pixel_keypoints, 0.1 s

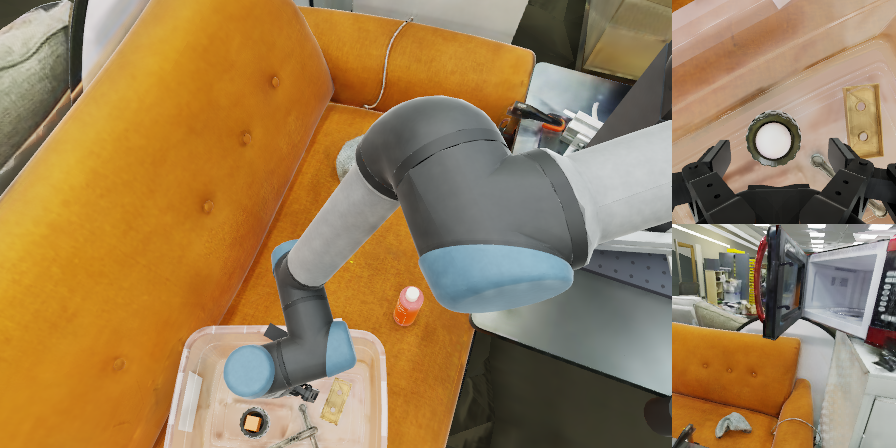R -95 311 997, 12 33 94, 88 41 -26, 85. Camera 1102, 0 -44 -90

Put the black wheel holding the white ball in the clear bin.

R437727495428711496475752495
